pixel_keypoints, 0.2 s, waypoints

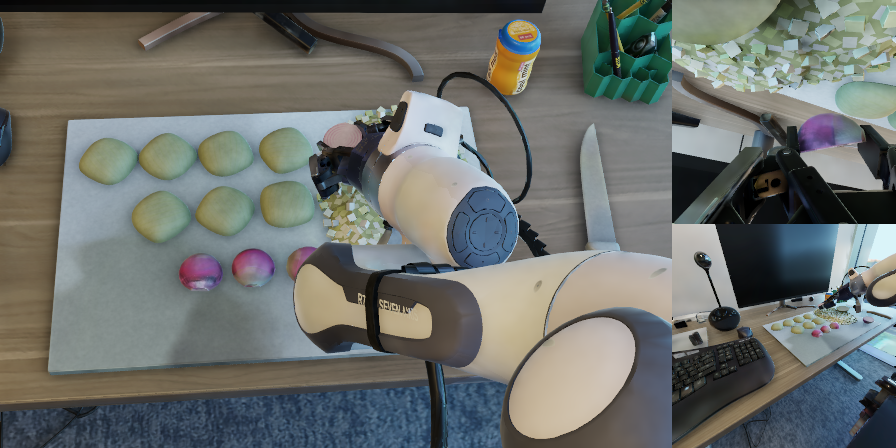R 8 -100 994, -34 -31 89, -86 49 -16, 49. Camera 861, 6 -54 -84

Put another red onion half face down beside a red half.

R496368422481373438464401444
